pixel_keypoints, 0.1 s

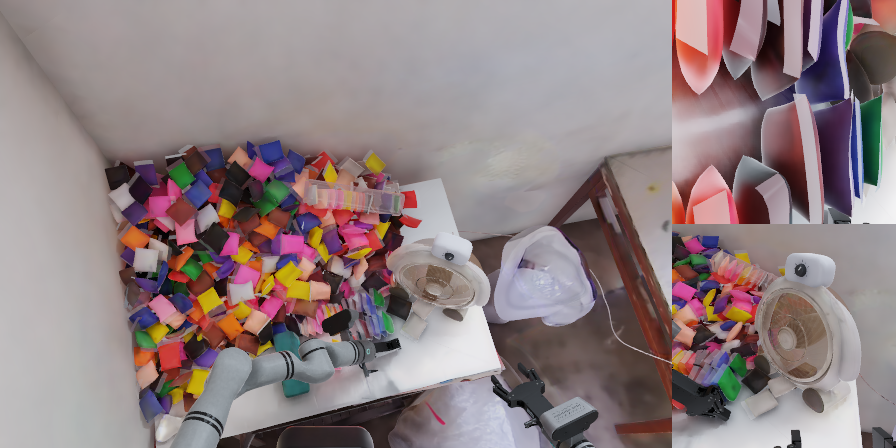R 384 337 1061, -32 -43 84, 92 -34 18, 64. L 163 328 1280, 65 12 75, 70 -46 -54, 0. Camera 1300, 1 -45 -89

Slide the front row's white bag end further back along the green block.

L535704487565696488559699488
